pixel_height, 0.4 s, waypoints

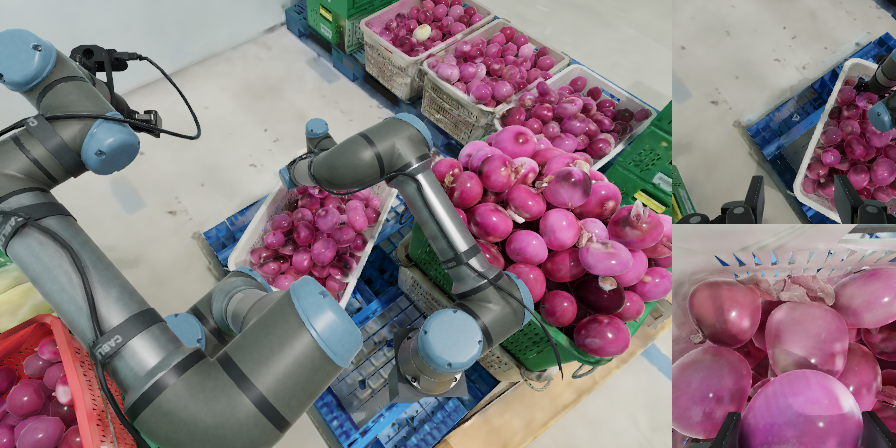R -74 1239 892, 0 100 -1, 91 -1 -41, 78. L -395 586 554, 0 89 46, 100 -1 2, 50. Camera 1496, -1 87 50, 100 1 0

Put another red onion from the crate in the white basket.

R319185256500500500510 L143132910500500500499
